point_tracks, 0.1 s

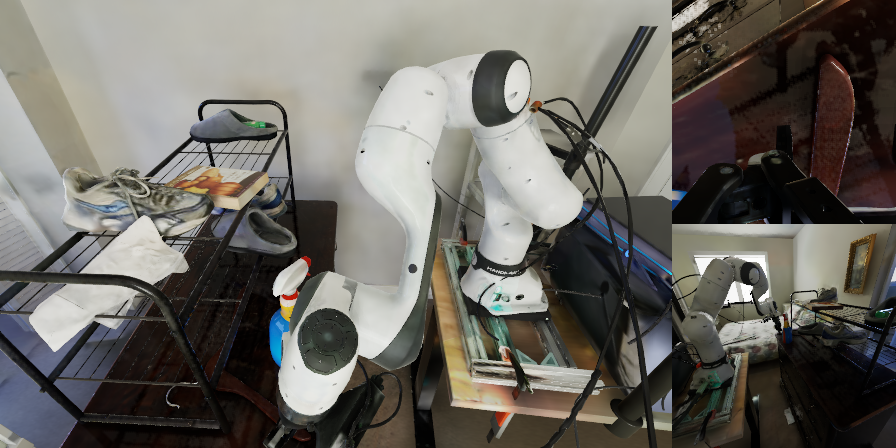R -81 367 587, -21 70 68, -55 49 -68, 57. Camera 682, 0 -81 -59
0: (300.8, 402.3, 0.505)
1: (304.7, 404.7, 0.613)
2: (278.1, 442.8, 0.561)

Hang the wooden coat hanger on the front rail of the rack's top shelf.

0: (300.9, 401.9, 0.509)
1: (304.9, 404.2, 0.617)
2: (278.3, 442.2, 0.565)
